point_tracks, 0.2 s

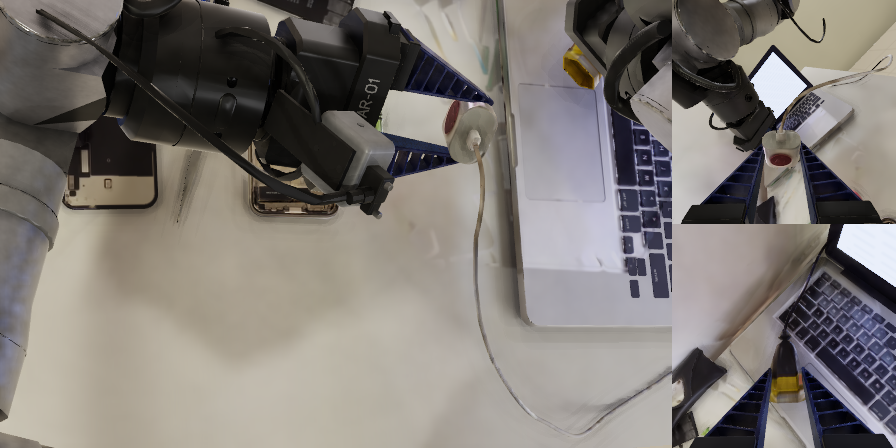R 220 -146 785, 1 -25 97, 69 70 18, 36. L 90 -66 632, 92 15 36, -32 83 47, 42. Camera 708, 26 -23 -94
0: (639.7, 64.2, 0.669)
1: (574.2, 28.0, 0.780)
2: (616.7, 76.8, 0.790)
10: (303.4, 92.6, 0.588)
11: (450.5, 166.7, 0.646)
12: (485.2, 87.3, 0.617)

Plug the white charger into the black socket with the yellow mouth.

0: (653.6, 68.5, 0.657)
1: (582.1, 45.1, 0.769)
2: (594.8, 64.2, 0.775)
10: (303.6, 92.3, 0.588)
11: (462.0, 140.6, 0.636)
12: (473.3, 115.0, 0.627)
